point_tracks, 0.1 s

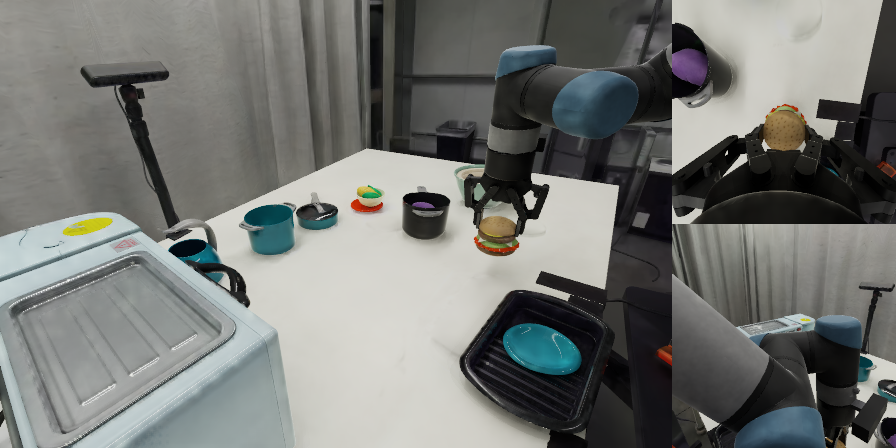R 309 1 668, 10 85 52, 84 21 -50, 59. Camera 430, -5 -89 -46
0: (508.2, 165.7, 0.606)
1: (476.7, 220.4, 0.688)
2: (521.2, 229.2, 0.648)

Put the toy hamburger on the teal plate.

0: (540.7, 194.7, 0.482)
1: (510.9, 260.3, 0.554)
2: (539.2, 267.2, 0.534)
